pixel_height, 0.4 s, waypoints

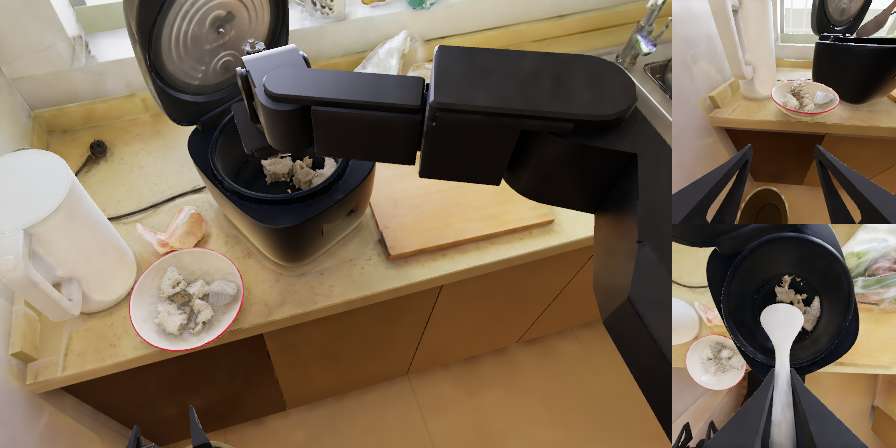R -77 501 467, -7 95 30, 94 -3 34, 16. L -227 683 138, -33 24 91, 94 0 34, 70. Camera 773, 0 83 56, 100 0 0

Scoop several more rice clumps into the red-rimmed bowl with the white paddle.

R273179189486522500484 L165425089500500500501
